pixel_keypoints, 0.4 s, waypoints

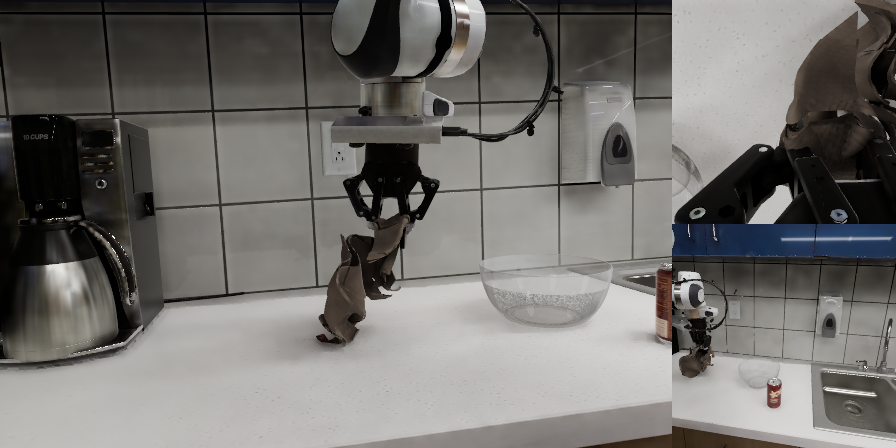R 80 22 668, 2 97 24, -96 -5 27, 32. Camera 244, -5 -99 -10

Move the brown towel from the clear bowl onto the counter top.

R549429515557551510544550497
